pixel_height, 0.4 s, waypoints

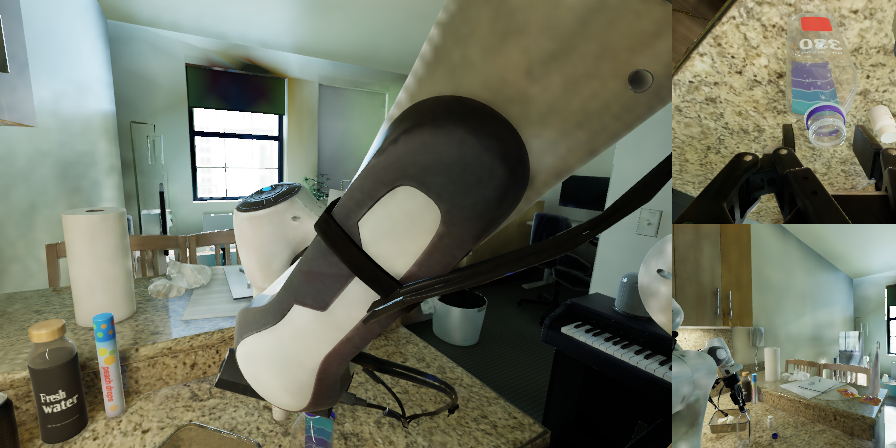R -22 357 440, 12 94 33, -95 2 31, 48. Camera 539, 1 19 98, 100 -3 0

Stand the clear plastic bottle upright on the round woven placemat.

R313398177499499503500
